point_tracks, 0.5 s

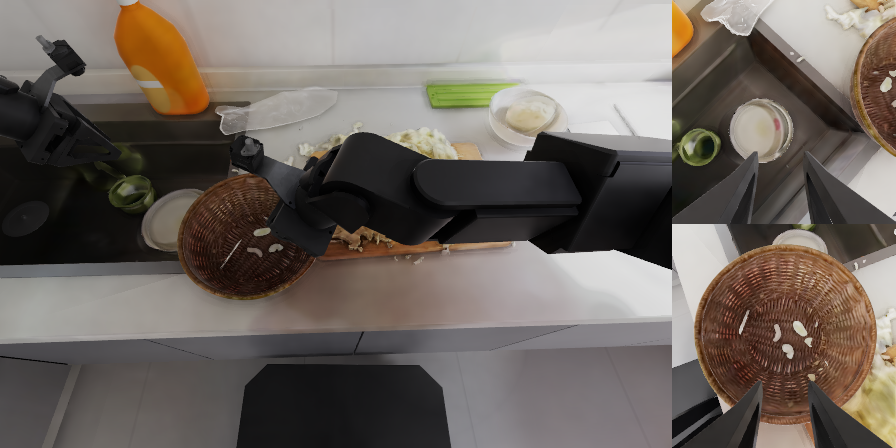R -68 -2 407, -53 23 81, 36 -81 46, 36. L -346 -117 448, 35 13 93, 70 62 -35, 35. Base. Camera 489, 0 -50 -87
0: (331.8, 195.9, 0.309)
1: (276.5, 239.6, 0.394)
2: (294.5, 206.7, 0.420)
10: (-7.8, 107.0, 0.337)
11: (113.9, 156.1, 0.439)
12: (97.9, 136.5, 0.458)
base: (0.000, 0.000, 0.000)

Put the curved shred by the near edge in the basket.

0: (346.6, 199.5, 0.303)
1: (284.1, 241.1, 0.386)
2: (303.1, 206.7, 0.412)
10: (-8.2, 107.0, 0.337)
11: (113.8, 156.3, 0.438)
12: (97.5, 136.3, 0.458)
